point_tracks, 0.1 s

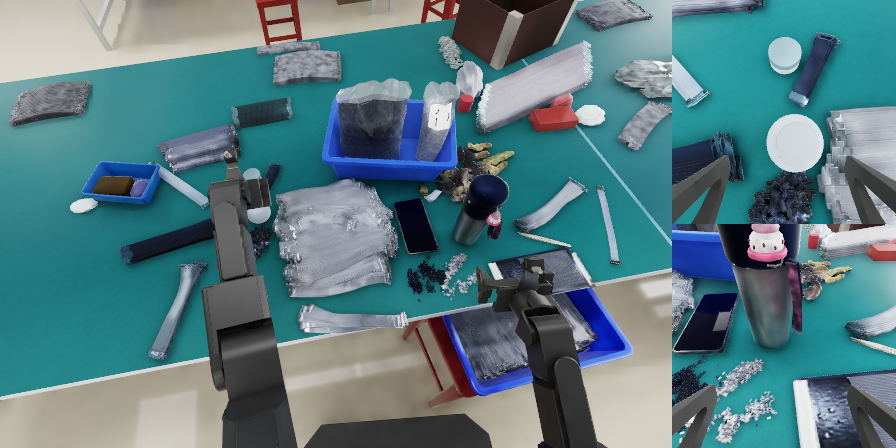R 366 100 751, -6 -55 83, 100 -10 1, 99. L -228 -68 861, -6 -5 100, 98 -17 5, 88. Base. Camera 795, -4 -53 -85
0: (531.0, 311.0, 0.651)
1: (475.1, 272.0, 0.751)
2: (528.6, 266.7, 0.751)
10: (234.6, 195.4, 0.741)
11: (267.0, 193.8, 0.863)
12: (224.4, 200.7, 0.858)
base: (0.000, 0.000, 0.000)

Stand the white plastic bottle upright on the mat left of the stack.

0: (531.0, 311.0, 0.651)
1: (475.1, 272.0, 0.751)
2: (528.6, 266.6, 0.751)
10: (235.9, 198.4, 0.755)
11: (267.0, 195.4, 0.878)
12: (224.9, 202.3, 0.871)
base: (0.000, 0.000, -0.001)
